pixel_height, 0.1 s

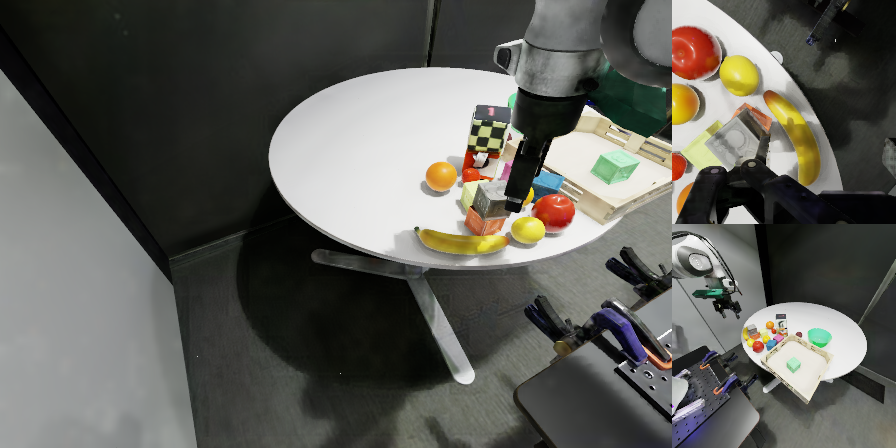R 255 344 381, 7 100 -2, -56 3 -83, 88. Camera 529, -6 71 70, 100 8 0

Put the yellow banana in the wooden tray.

R494196164501484503500
